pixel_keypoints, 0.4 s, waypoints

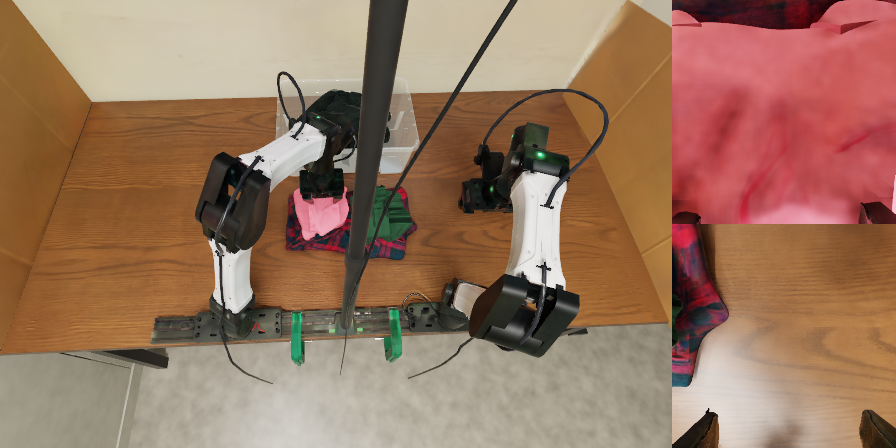R 313 -46 812, -8 16 98, 100 -1 8, 62. L -32 -57 915, 1 50 87, 100 -5 2, 48. Camera 893, 1 -46 -89

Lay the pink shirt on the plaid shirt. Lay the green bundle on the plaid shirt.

R667449500620470500656469500 L485423502506464504468467502
